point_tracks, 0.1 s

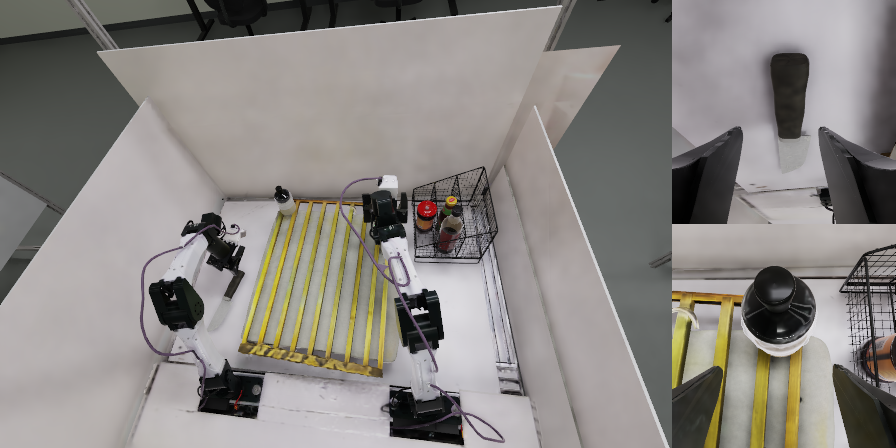R 170 -51 1035, 16 -46 87, 98 0 -18, 88. L -402 169 1127, 15 47 87, 93 22 -29, 61. Camera 1064, -14 -52 -84
0: (384.7, 225.5, 0.930)
1: (369.5, 209.4, 1.045)
2: (401.3, 209.1, 1.025)
10: (212.5, 256.9, 1.023)
11: (237.8, 271.9, 1.115)
12: (220.0, 266.1, 1.138)

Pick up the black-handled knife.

0: (384.7, 225.6, 0.930)
1: (369.5, 209.4, 1.045)
2: (401.3, 209.2, 1.025)
10: (217.4, 261.7, 1.052)
11: (241.6, 276.0, 1.144)
12: (224.2, 270.5, 1.167)
